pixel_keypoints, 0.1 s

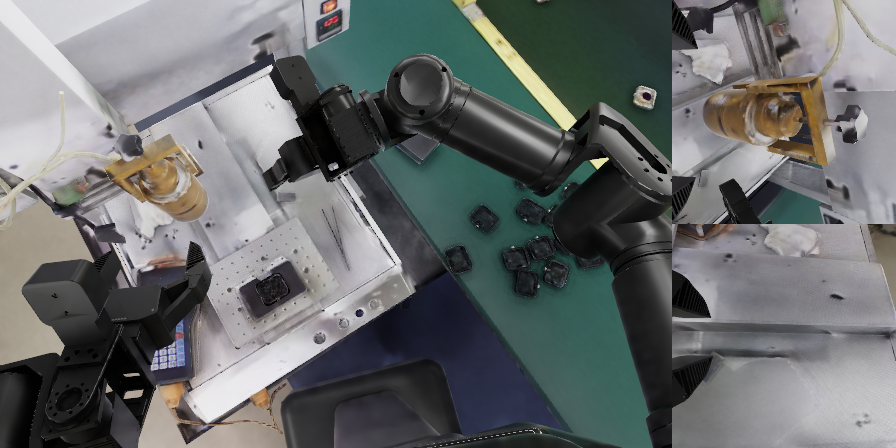R -95 -78 737, -49 20 85, 76 -39 53, 31. L -228 28 553, -8 -63 77, 99 -11 1, 94. Camera 754, 0 -25 -97

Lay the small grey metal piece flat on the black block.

R475398502431441500458424503
